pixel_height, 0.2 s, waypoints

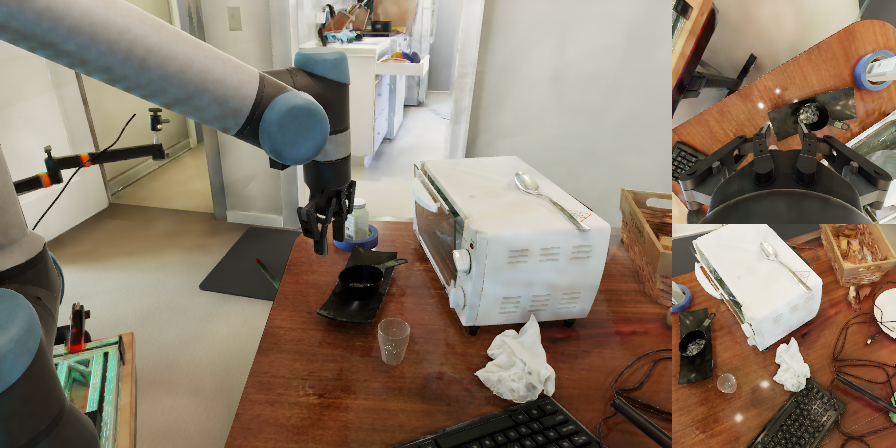R -14 374 680, 2 100 4, 55 -5 83, 45. Camera 542, 0 45 89, 100 1 0

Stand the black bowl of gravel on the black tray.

R323224201495500503540
